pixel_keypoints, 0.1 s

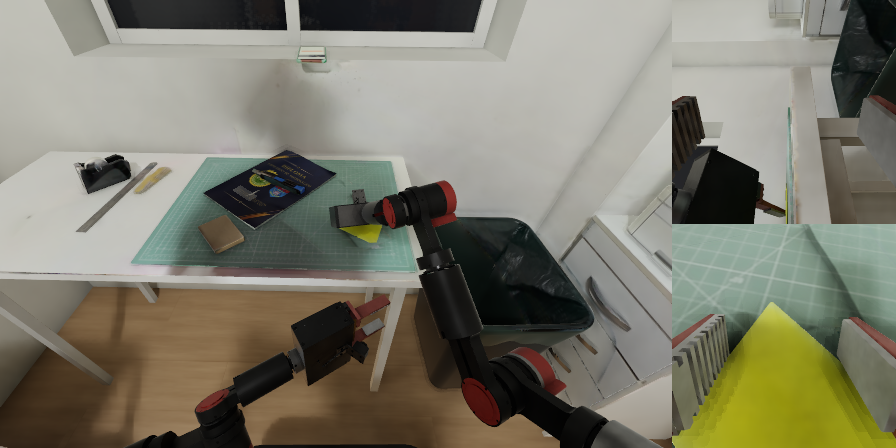R 45 -24 727, -14 -2 99, 98 -11 14, 51. L 78 165 531, 86 -33 38, -1 74 67, 70. Base. Head 0 42. Camera 487, 1 -74 -67

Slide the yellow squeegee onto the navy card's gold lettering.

R531488489506491492531487491 L485683500 B500500500 E500500
